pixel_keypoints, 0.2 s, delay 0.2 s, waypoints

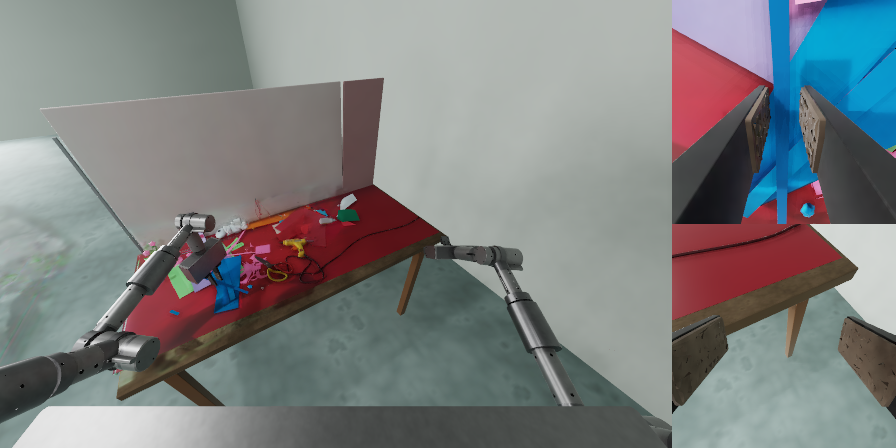R 404 106 921, 0 7 100, 100 -2 0, 78. L -471 220 900, 1 77 64, 35 -60 72, 19. Base. Camera 754, -1 -78 -63

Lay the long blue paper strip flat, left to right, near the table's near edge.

R614542500587539500611539500 L370552499384579494379587503 B500500500
